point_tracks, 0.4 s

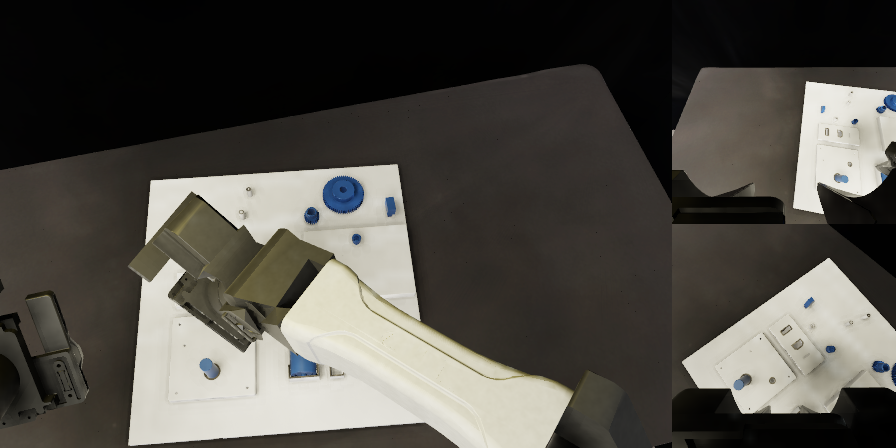R -103 108 668, -38 14 92, 55 -76 34, 35. L -288 137 542, -17 -30 94, 97 -21 11, 74. Camera 754, -1 -45 -89
0: (277.4, 316.9, 0.558)
1: (234.7, 334.9, 0.658)
2: (262.6, 296.7, 0.677)
10: (-14.8, 451.3, 0.429)
11: (86.1, 355.2, 0.547)
12: (-14.6, 378.4, 0.537)

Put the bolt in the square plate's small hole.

0: (321.2, 278.3, 0.570)
1: (271.6, 289.6, 0.674)
2: (302.8, 259.1, 0.690)
10: (-14.8, 451.2, 0.430)
11: (86.2, 355.3, 0.548)
12: (-14.5, 378.6, 0.537)
